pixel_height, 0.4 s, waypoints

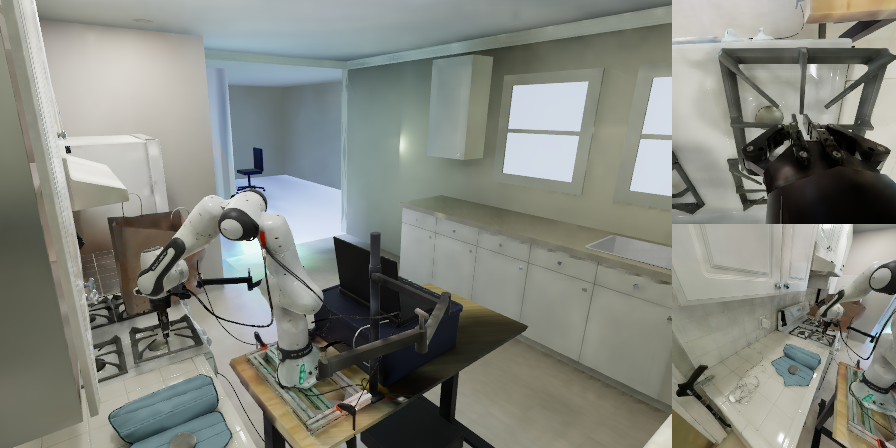R -656 822 1316, 2 100 -1, 53 -2 -85, 18. Camera 887, 0 28 96, 100 0 0

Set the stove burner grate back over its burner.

R157329069501497502509
